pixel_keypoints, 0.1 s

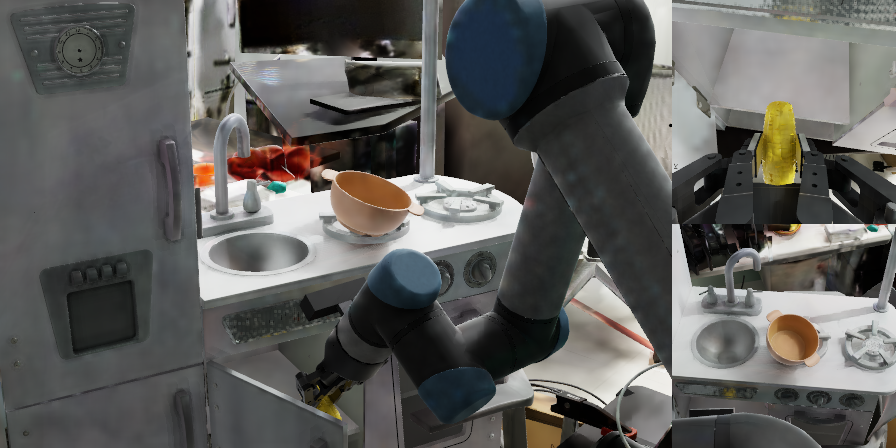R -17 228 1383, -34 58 74, 81 -21 54, 29. Camera 835, 0 -93 -36

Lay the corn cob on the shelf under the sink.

R518689503480758510492751498
